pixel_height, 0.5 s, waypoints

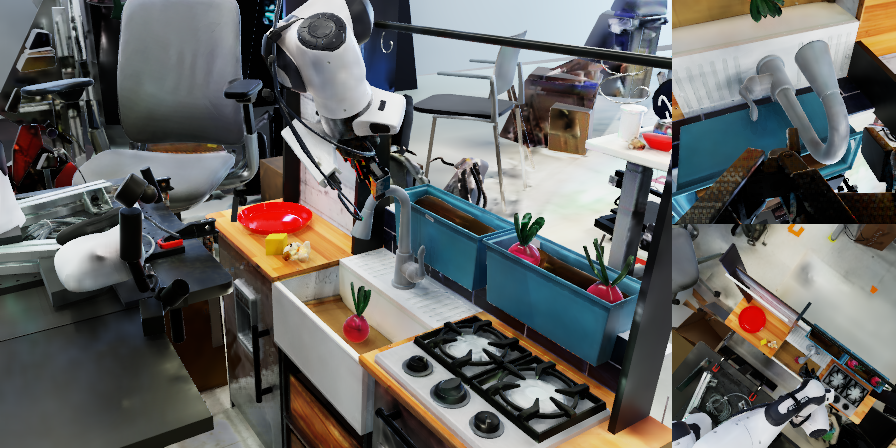R 61 392 1082, 24 83 50, -49 -35 80, 50. Camera 735, 0 39 92, 100 0 0

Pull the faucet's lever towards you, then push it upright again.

R400217298514499510499
